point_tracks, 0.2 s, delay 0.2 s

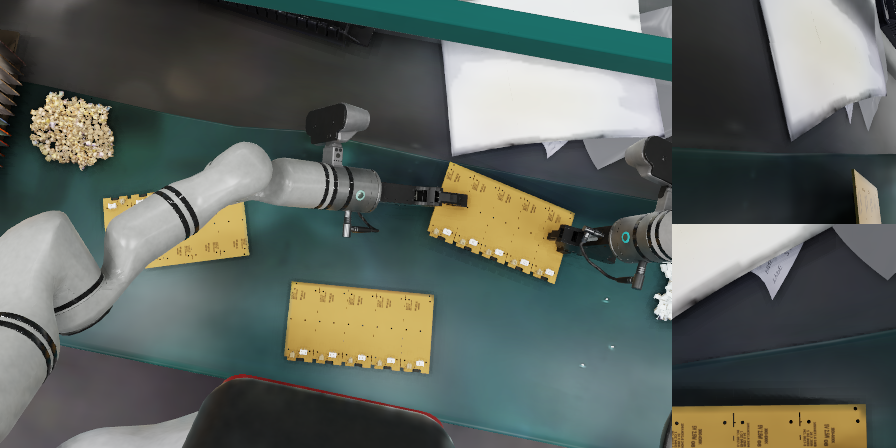R 326 33 847, -21 10 97, 92 35 16, 0. L 157 -34 835, 85 6 52, 52 4 -85, 36. Camera 849, 0 -17 -99
0: (620.4, 241.1, 0.730)
1: (557.8, 244.3, 0.845)
2: (569.8, 249.2, 0.849)
10: (378.0, 192.3, 0.772)
11: (461.1, 200.0, 0.811)
12: (434.3, 199.7, 0.858)

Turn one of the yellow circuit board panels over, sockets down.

0: (621.8, 240.9, 0.727)
1: (558.6, 243.9, 0.842)
2: (570.6, 248.9, 0.845)
10: (379.3, 192.5, 0.772)
11: (453.5, 200.1, 0.825)
12: (443.9, 200.0, 0.842)
